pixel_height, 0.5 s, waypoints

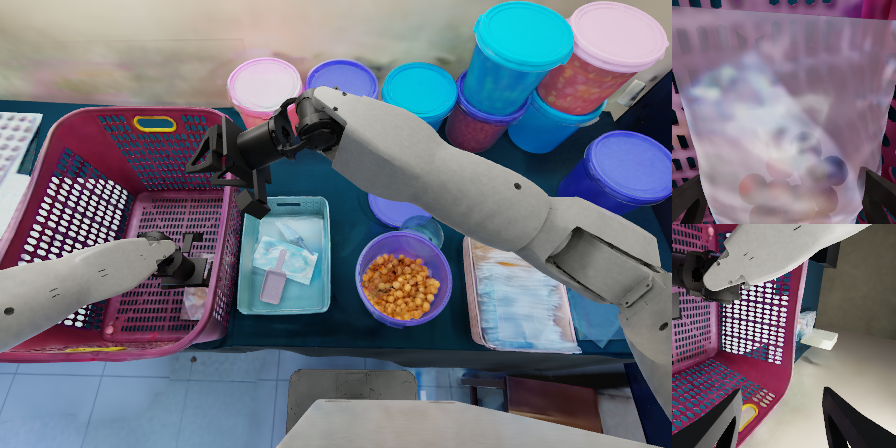R -211 448 293, -89 43 -14, -42 -90 -10, 49. L -356 854 220, 11 99 -7, 99 -11 -1, 90. Base. Head 0 66. Camera 896, 0 91 41, 100 0 0

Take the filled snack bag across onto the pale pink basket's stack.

R205174448500500500501 L185272102503525498460 E500501
